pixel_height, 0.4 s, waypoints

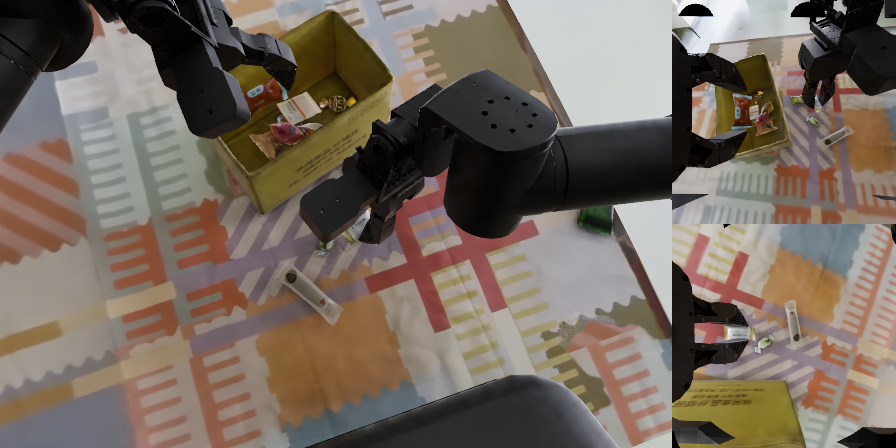R 35 742 217, -14 98 -12, -63 0 78, 25. L -94 601 341, 29 94 18, -89 33 -30, 69. Camera 793, 0 96 28, 100 0 0

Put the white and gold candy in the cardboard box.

R358193127504503506498 L255094194500501501508
